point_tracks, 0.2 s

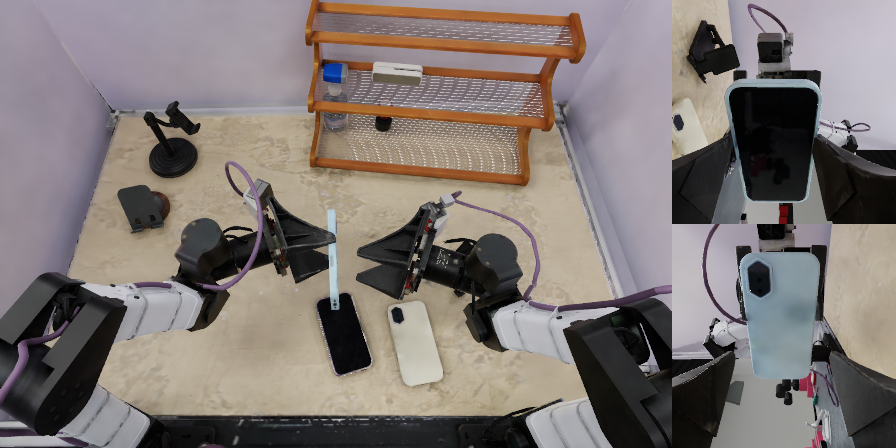R 47 61 663, -93 -30 20, 3 50 87, 91. L -14 37 677, 94 -31 16, -2 -50 -87, 75. Camera 802, -2 -48 -88
0: (440.0, 287.0, 0.639)
1: (367.0, 246.5, 0.615)
2: (364.4, 276.1, 0.711)
10: (255.8, 270.7, 0.658)
11: (326.3, 232.4, 0.636)
12: (328.6, 259.2, 0.718)

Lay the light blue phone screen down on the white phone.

0: (431.5, 287.3, 0.638)
1: (357.5, 247.7, 0.613)
2: (356.8, 276.5, 0.711)
10: (255.8, 270.6, 0.658)
11: (326.7, 236.3, 0.647)
12: (328.3, 256.0, 0.707)
